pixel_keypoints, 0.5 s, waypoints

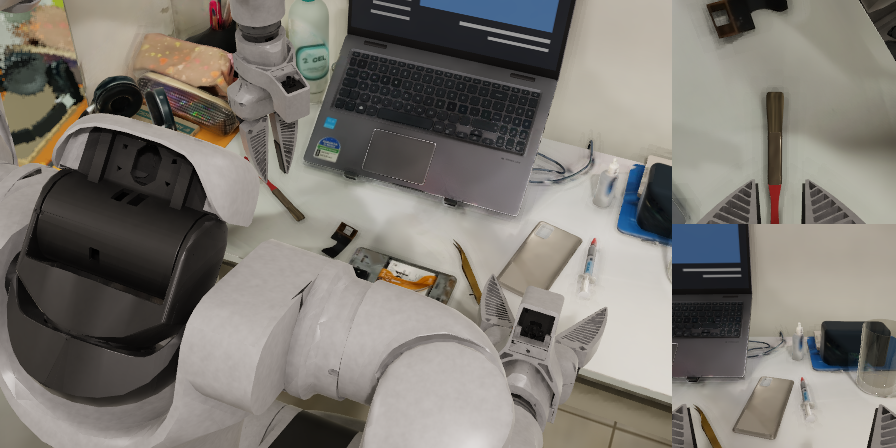R 244 89 1065, 34 -38 86, 93 27 -25, 119. L -97 -86 1412, 2 73 68, -83 39 -39, 28. Camera 1009, 0 -70 -72

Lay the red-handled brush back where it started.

L424290466416400468446381469
